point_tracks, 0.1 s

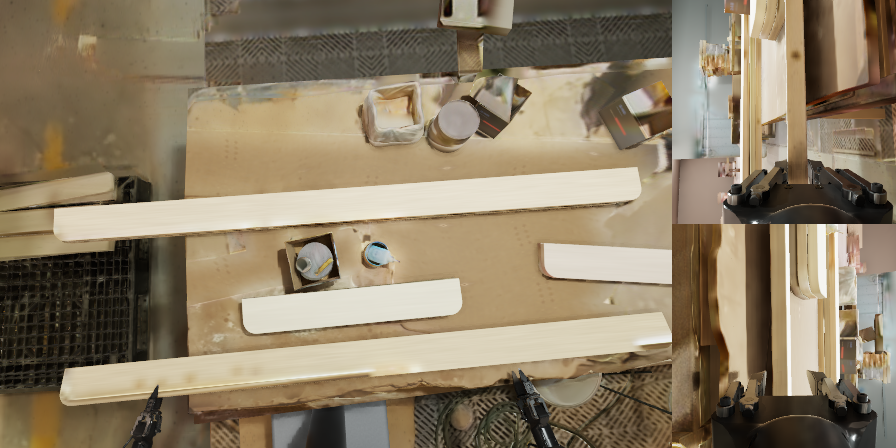R 495 410 982, -20 -85 49, -3 -50 -87, 44. L -493 459 1000, 11 -91 41, 2 41 91, 19. Camera 1088, 0 -14 -99
0: (538.7, 424.0, 0.923)
1: (513.2, 376.1, 1.010)
2: (522.6, 373.0, 0.955)
10: (144.0, 439.3, 0.951)
11: (161.6, 389.5, 1.018)
12: (155.0, 389.6, 0.982)

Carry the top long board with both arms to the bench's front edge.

0: (543.4, 431.3, 0.904)
1: (516.5, 382.4, 0.993)
2: (526.1, 378.8, 0.939)
10: (147.6, 438.7, 0.967)
11: (161.6, 389.6, 1.016)
12: (158.1, 390.4, 0.997)
